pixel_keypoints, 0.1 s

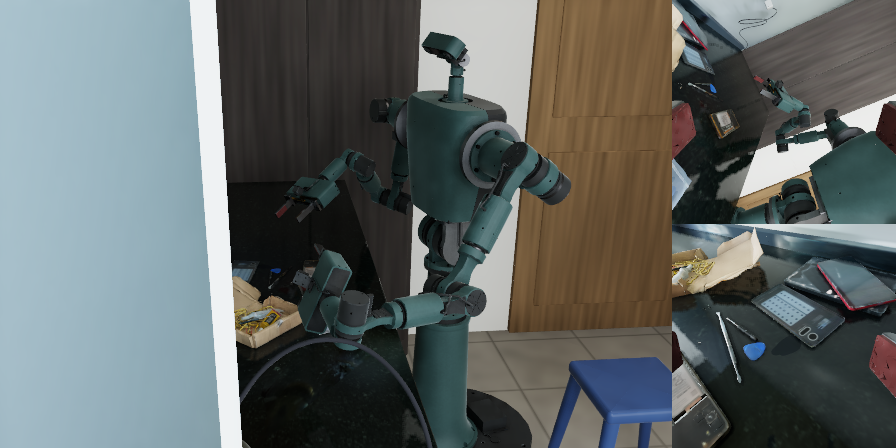R -135 -25 2116, -61 65 -45, -67 -14 73, 86. L -54 93 1578, -27 -42 86, 39 -87 -30, 85. Camera 831, 0 -94 -34

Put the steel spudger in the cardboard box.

R482458470476501464446496458 L489606500485531499465596501
